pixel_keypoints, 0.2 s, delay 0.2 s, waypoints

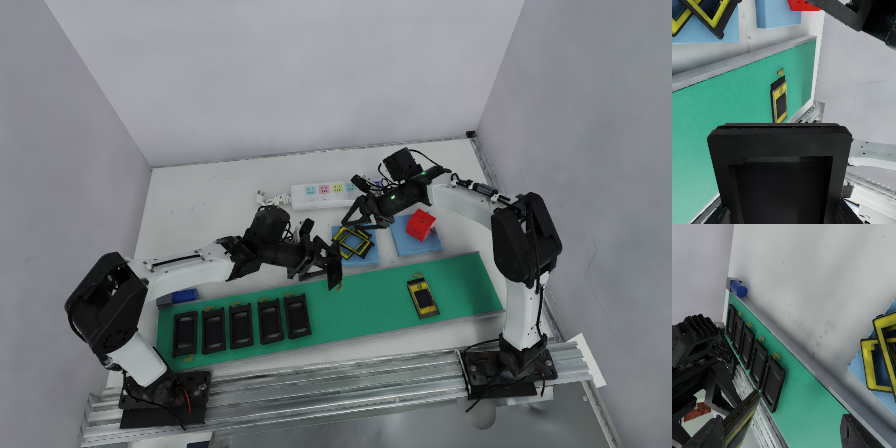R 44 -1 953, -81 45 38, 49 16 86, 67. L -14 93 896, 87 22 43, 48 -56 -68, 57. Camera 967, -3 -54 -84

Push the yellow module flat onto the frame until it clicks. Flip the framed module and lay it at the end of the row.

R559470510515514529537512526 L449551490496564531479580506
